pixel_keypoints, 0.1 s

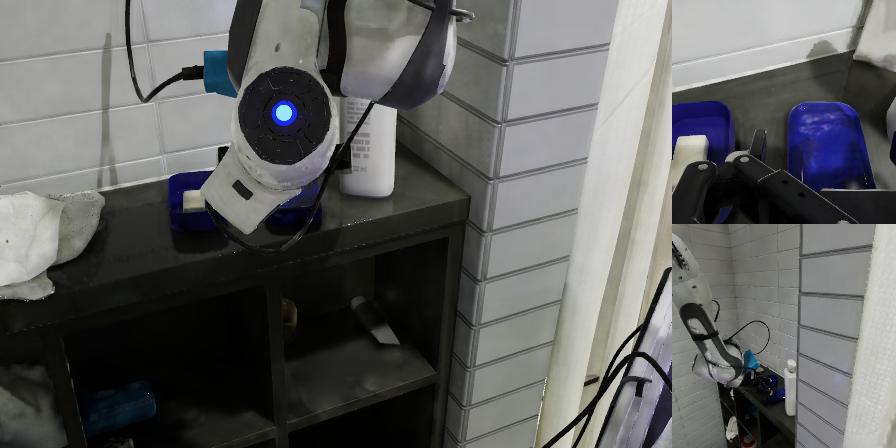R -61 -66 882, -7 4 100, 100 -3 7, 88. Camera 738, 0 -86 -51

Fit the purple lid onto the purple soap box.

R455394492410423494501418492
